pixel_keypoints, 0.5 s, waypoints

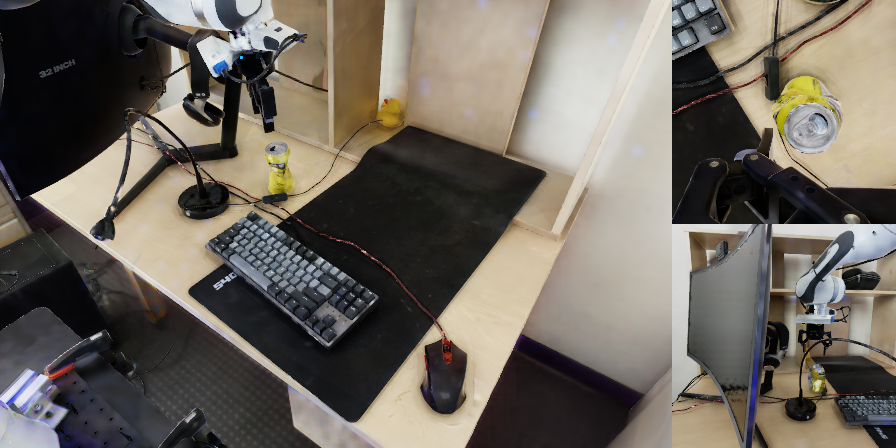R -159 -223 943, 0 75 66, -38 -61 70, 88. Camera 633, -1 -75 -66

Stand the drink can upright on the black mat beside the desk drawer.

R435318550450408550433375543
